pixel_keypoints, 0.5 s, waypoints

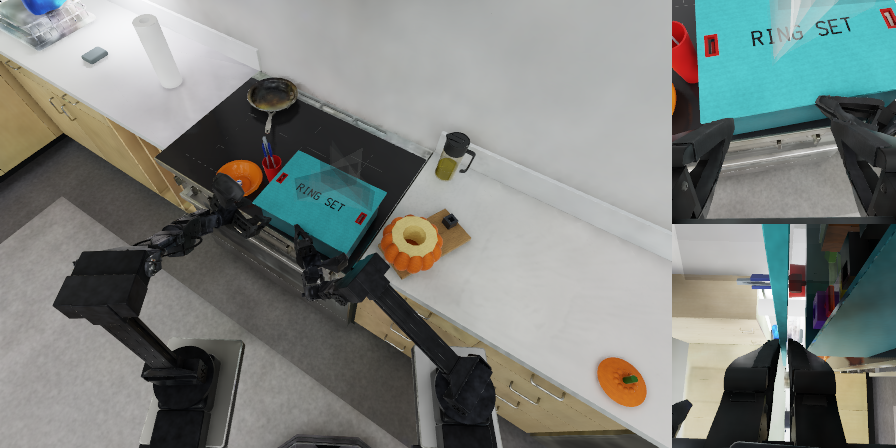R -117 13 1104, -25 -83 50, 0 51 86, 5. L -214 -35 987, 54 -20 82, 74 58 -34, 78. Camera 1082, 1 -51 -86

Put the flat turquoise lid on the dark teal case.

R470562517463509519462513512 L388493500434496500411466500
